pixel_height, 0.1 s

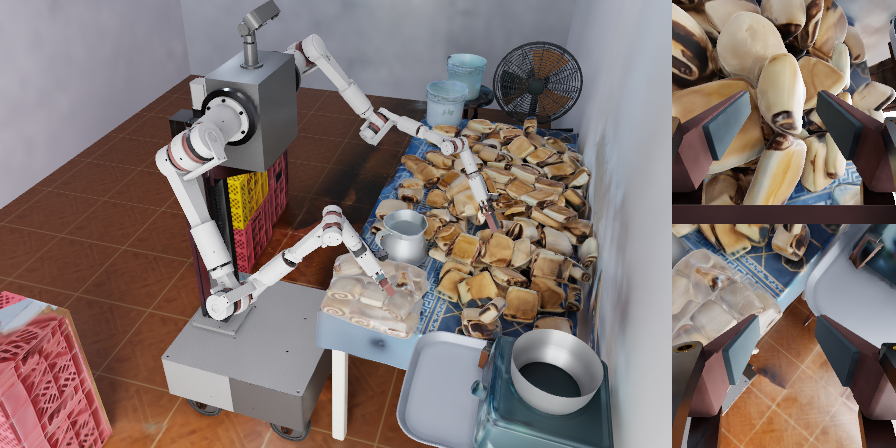R 139 1052 1237, 47 87 18, 36 0 -93, 50. L 550 1166 1677, 36 75 -55, -38 -41 -83, 60. Base. Head 0 52. Camera 1324, 0 56 83, 100 0 0

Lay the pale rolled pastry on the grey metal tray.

R387286272500500500501 L497230151500500500501 B500500500 E500499
